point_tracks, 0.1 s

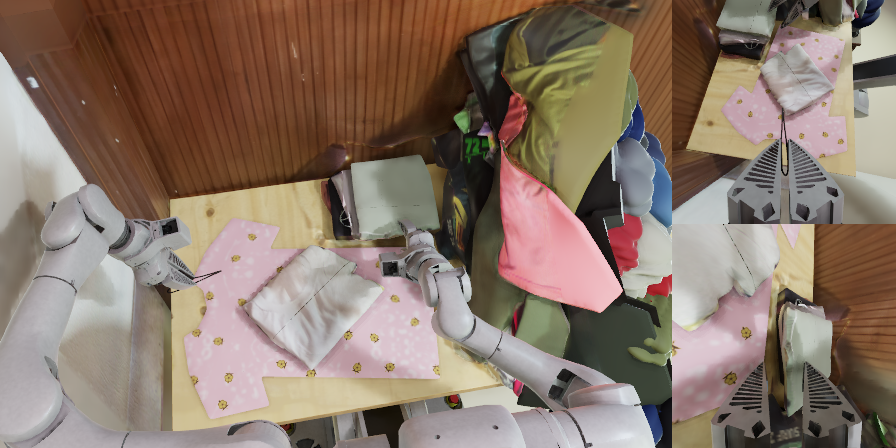R 167 31 1416, -12 -27 96, -11 -95 -28, 66. L -310 119 1210, 30 42 86, 30 81 -50, 10. Camera 1303, -1 -52 -85
0: (416.0, 252.0, 1.301)
1: (405.3, 253.1, 1.428)
2: (402.4, 220.1, 1.404)
10: (156.7, 259.8, 1.107)
11: (190.1, 286.6, 1.203)
12: (187.7, 274.5, 1.218)

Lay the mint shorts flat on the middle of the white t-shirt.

0: (415.6, 251.1, 1.302)
1: (404.8, 252.4, 1.428)
2: (402.0, 219.3, 1.404)
10: (156.6, 259.7, 1.107)
11: (189.8, 285.7, 1.204)
12: (187.8, 275.3, 1.216)
